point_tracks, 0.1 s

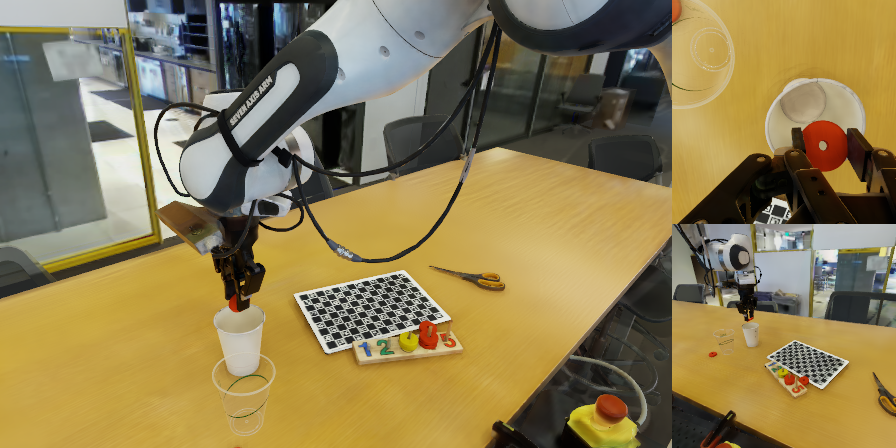R -171 128 752, -8 91 40, -67 -35 65, 37. Camera 593, 4 -90 -42
0: (235.7, 235.4, 0.704)
1: (245.6, 305.8, 0.734)
2: (228.4, 290.8, 0.771)

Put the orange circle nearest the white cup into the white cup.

0: (233.2, 237.7, 0.705)
1: (240.5, 302.0, 0.749)
2: (234.6, 296.7, 0.763)
